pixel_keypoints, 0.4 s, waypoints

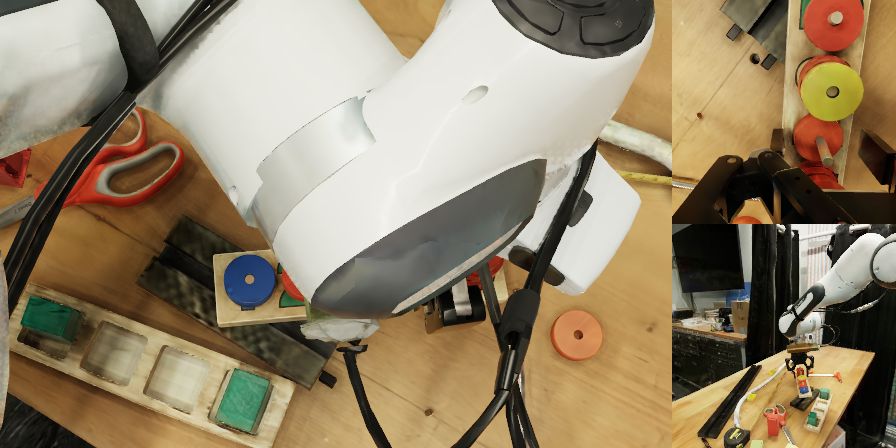R 61 28 654, -7 35 93, -14 -93 34, 54. Camera 677, 0 -27 -96

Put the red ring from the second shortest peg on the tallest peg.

R557442441541618451526475451
